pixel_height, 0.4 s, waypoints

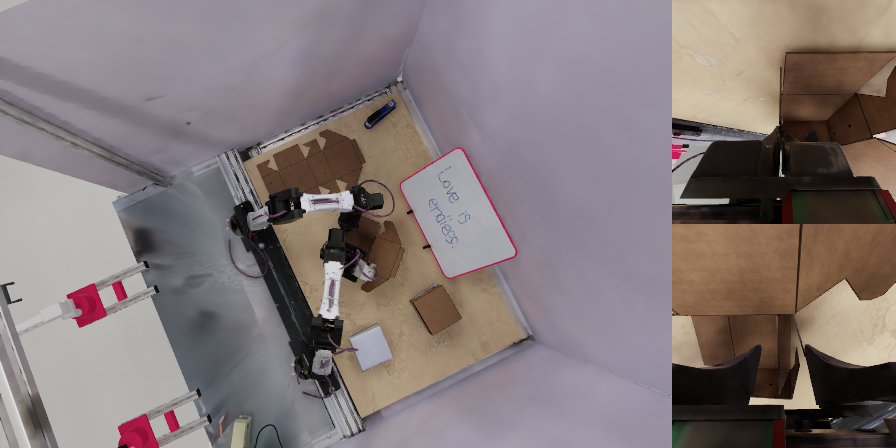R 64 1434 -12, 56 81 -16, -37 7 -93, 69. L 37 1429 108, -9 96 -26, 93 -1 -36, 2. Camera 1490, 0 100 9, 100 0 0

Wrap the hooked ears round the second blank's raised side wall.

R351264040493500504488 L345230061500500500498
